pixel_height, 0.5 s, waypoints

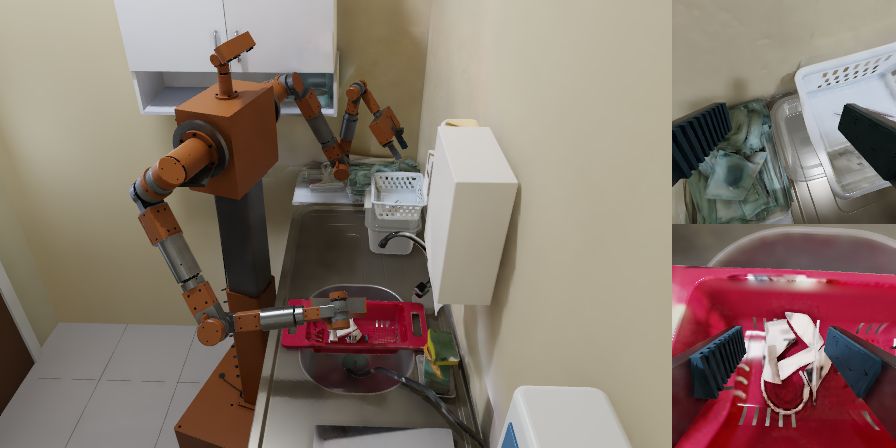R 8 1132 1156, 1 81 59, 100 -1 0, 66. L 247 878 1778, 55 81 -19, -34 0 -94, 88. Camera 1306, 0 56 83, 100 0 0

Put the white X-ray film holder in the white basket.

R337319157499501502501 L401151428
